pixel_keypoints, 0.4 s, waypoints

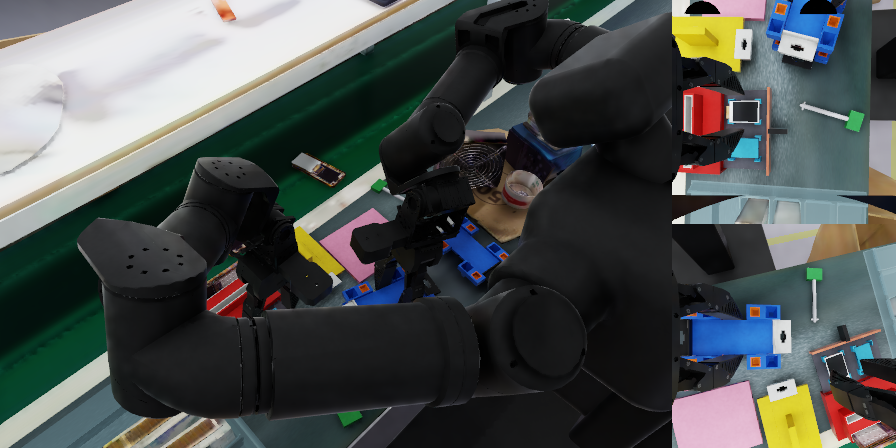R 99 133 931, -17 70 70, -45 -68 57, 53. L -107 158 910, -2 63 78, -72 53 -45, 53. Camera 862, 0 -64 -77

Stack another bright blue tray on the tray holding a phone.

R574548500565633504547594496 L434579500422656499456616501
